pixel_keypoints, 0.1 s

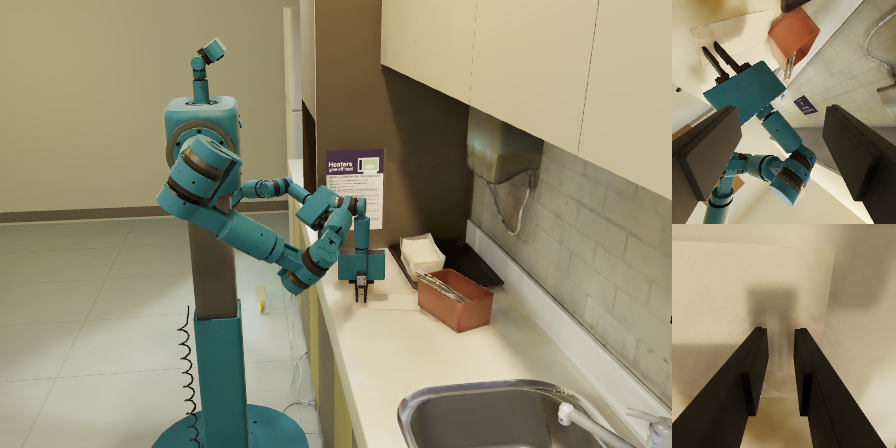R 78 229 1912, 1 94 35, -100 0 1, 17. L 14 -3 2027, 64 46 -62, 66 -74 14, 54. Camera 884, 0 -94 -34

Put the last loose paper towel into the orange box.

R525557500529610500520610500 L482475500511489500498509500
